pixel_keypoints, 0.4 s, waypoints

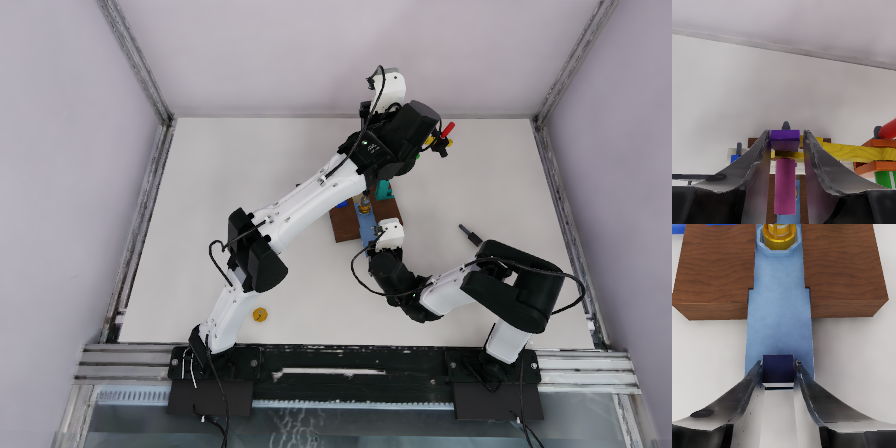R 99 60 1042, -18 -63 75, 98 -17 9, 20. L 71 -211 877, -22 -69 69, 98 -18 12, 20. Camera 990, -1 -49 -87

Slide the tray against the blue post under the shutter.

R551580506534527505543525503 L551398500538348498529350501
